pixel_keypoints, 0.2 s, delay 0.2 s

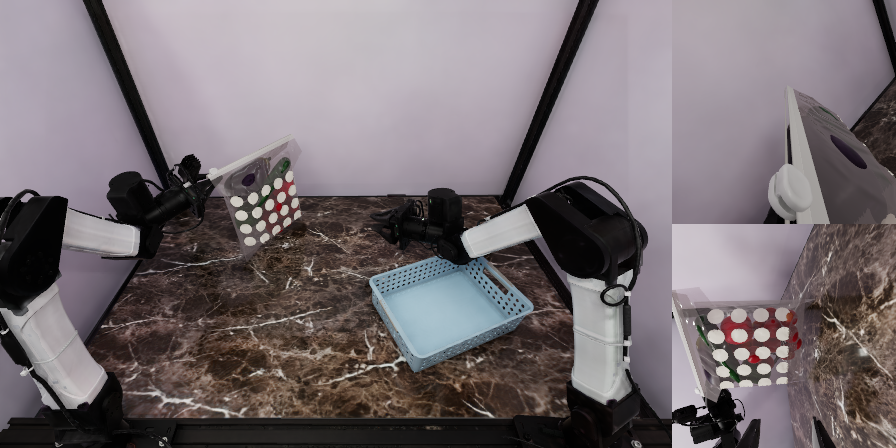R 101 -8 826, -80 -17 58, 20 83 52, 29. L -283 -109 760, 65 -56 52, 71 69 -14, 2. Camera 658, -1 -77 -64

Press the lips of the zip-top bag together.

R583508500538481497540509502 L337476506384440511380433507
